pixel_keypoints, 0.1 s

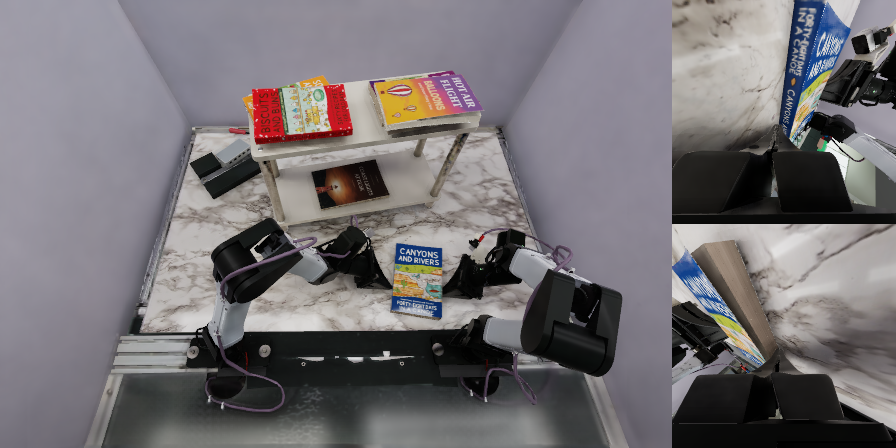R 297 181 858, -54 24 81, 76 55 35, 0. L 142 164 874, 83 24 51, 56 -45 -70, 0. Camera 851, 0 -49 -87

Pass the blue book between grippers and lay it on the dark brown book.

R648592504605594504610600504 L523576487562581483556586491
